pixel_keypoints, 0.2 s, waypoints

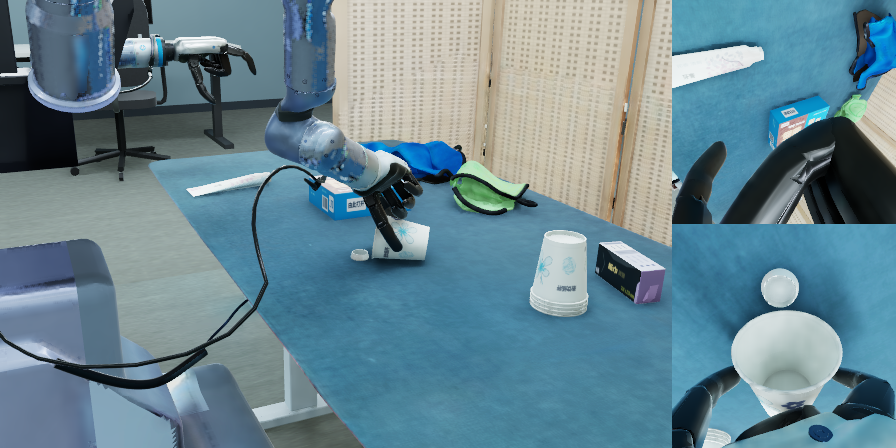R 99 18 1101, 33 91 25, 16 -32 94, 75, tips 1 87 128, -6 146 145, -19 81 100, -37 87 96, -48 85 69. L -215 -284 1471, 61 79 4, 76 -60 25, 95, tips 4 75 136, 11 155 145, 23 81 93, 34 84 74, 48 88 61. Camera 403, 0 -95 -31

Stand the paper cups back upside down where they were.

R538412500559535503564508496t500501499i500499500
